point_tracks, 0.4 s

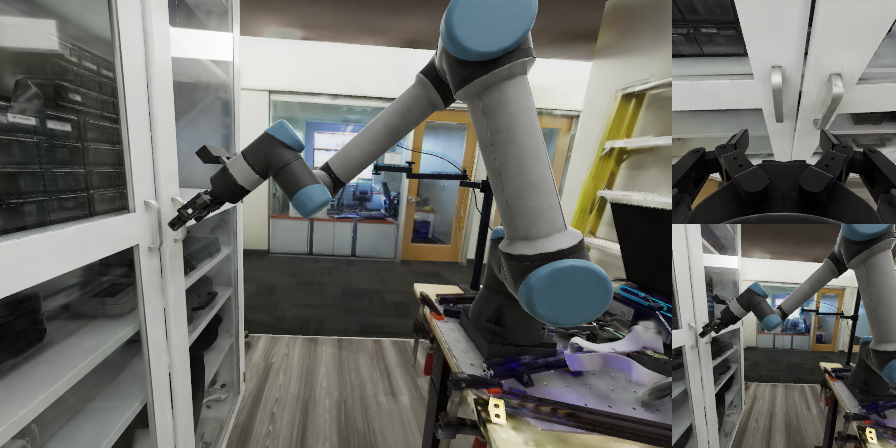R -324 -5 581, -79 60 12, 0 -20 98, 85. Camera 121, 6 -98 -20
0: (227.5, 187.4, 0.567)
1: (171.7, 226.5, 0.530)
2: (198.3, 217.2, 0.633)

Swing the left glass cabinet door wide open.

0: (225.9, 190.2, 0.566)
1: (169.3, 229.2, 0.527)
2: (195.8, 219.4, 0.630)
